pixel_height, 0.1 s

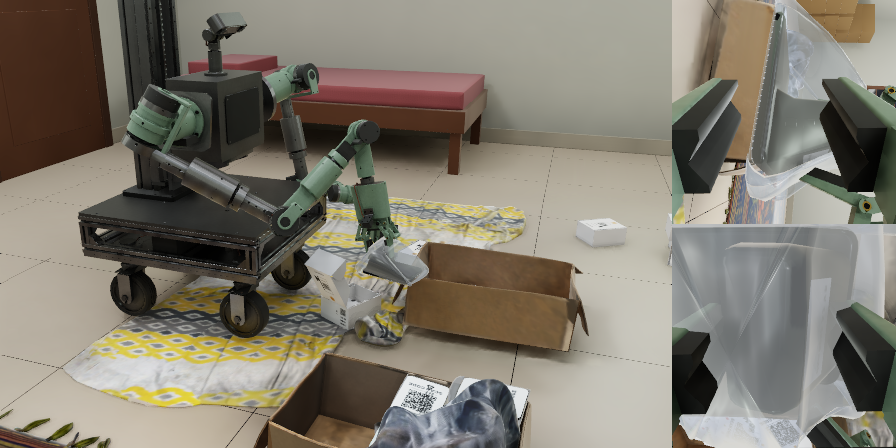R 120 673 1611, 19 97 -15, -84 24 48, 46. L 158 693 1699, 27 17 -95, 5 -99 -16, 40. Camera 987, 0 34 94, 100 0 0

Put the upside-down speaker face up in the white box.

R380254314500500500473 L393251289496501498496
